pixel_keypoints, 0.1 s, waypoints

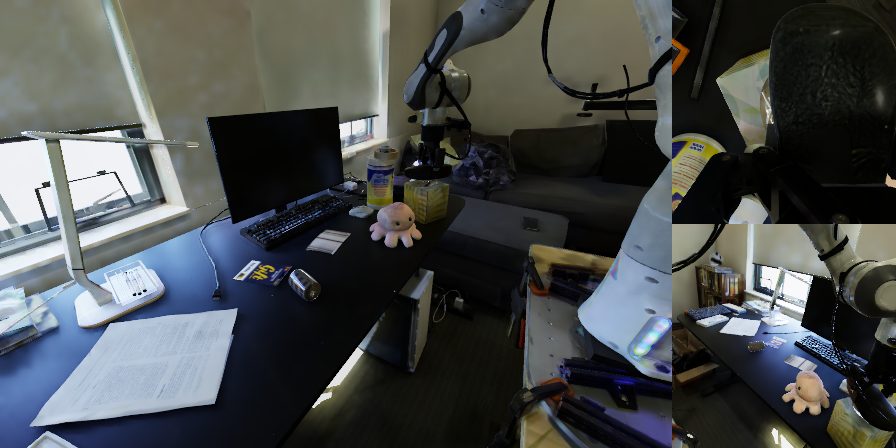R 330 -178 982, 6 91 42, 18 40 -90, 70. Camera 453, -5 -90 -43

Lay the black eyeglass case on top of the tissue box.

R594383521588431503594437541
